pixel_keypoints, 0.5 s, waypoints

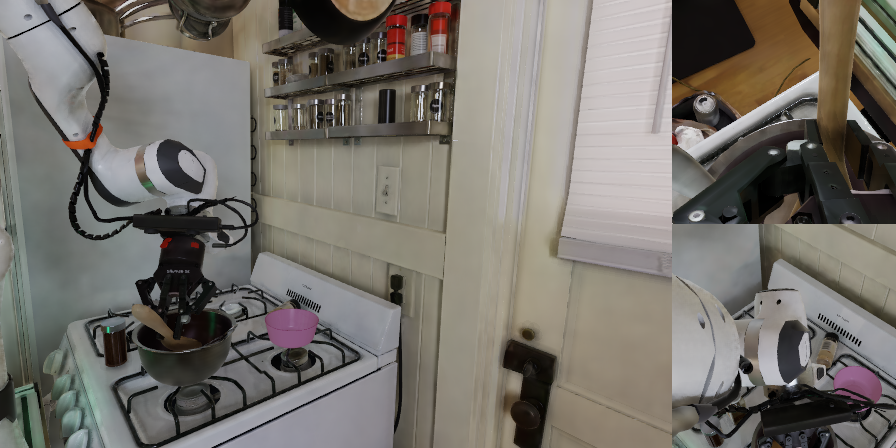R -275 178 649, 2 89 -46, -99 -3 -10, 21. Camera 463, 2 -98 -18

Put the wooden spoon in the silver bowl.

R349566504345667505333668509
